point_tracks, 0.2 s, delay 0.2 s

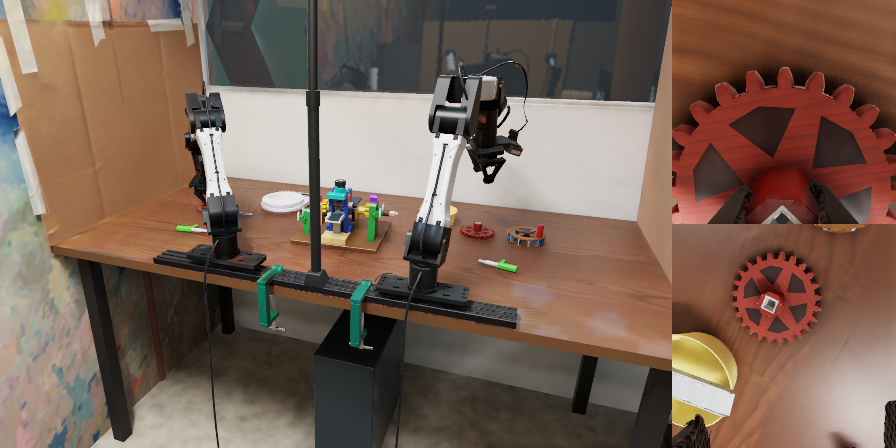R 413 -141 1389, 11 83 54, 14 53 -84, 67. L -427 -73 1699, 3 81 59, 99 5 -13, 25. Camera 575, 0 -93 -36
0: (486.0, 133.6, 1.324)
1: (477.8, 166.9, 1.425)
2: (489.9, 180.6, 1.353)
10: (204.6, 172.2, 1.629)
11: (217.3, 203.1, 1.696)
12: (204.8, 202.5, 1.702)

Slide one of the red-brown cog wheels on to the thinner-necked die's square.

10: (204.4, 171.8, 1.629)
11: (214.0, 202.5, 1.698)
12: (208.4, 202.2, 1.700)
